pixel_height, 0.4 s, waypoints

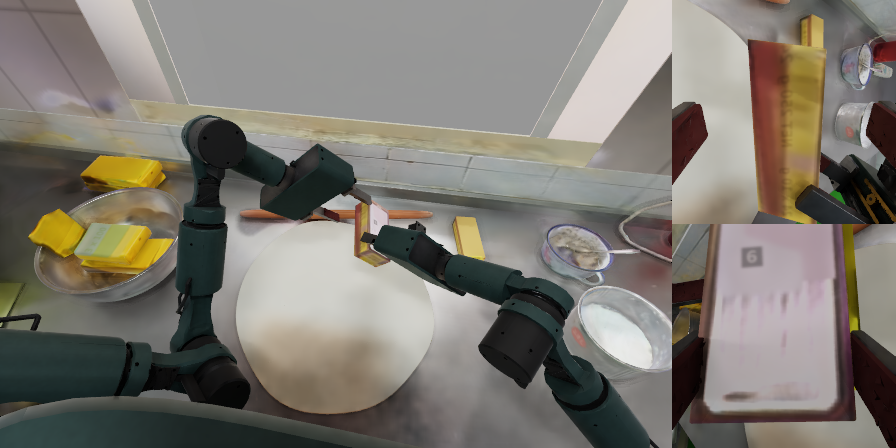R 76 474 340, -54 54 65, 71 70 0, 58. L 20 440 403, 70 69 18, 71 -70 -9, 72. Base. Head 10 50. Camera 648, -1 77 64, 100 1 0

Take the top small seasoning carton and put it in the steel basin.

R380246174500500500485 L365216177500500500493 E499500
